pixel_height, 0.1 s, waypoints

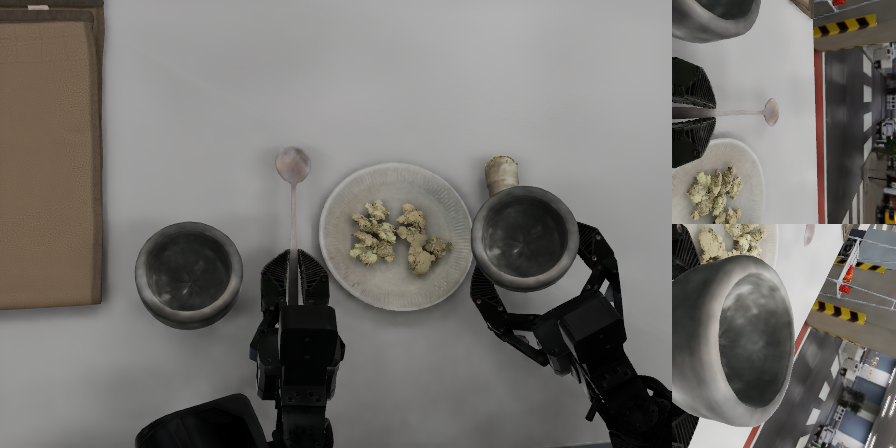R 299 852 336, -31 33 89, 84 -34 42, 89. L 58 873 301, -1 42 91, 100 0 1, 9. Camera 915, 11 92 37, 99 -12 0

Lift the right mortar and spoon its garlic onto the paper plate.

R518266045490513523459 L291269016500496500491
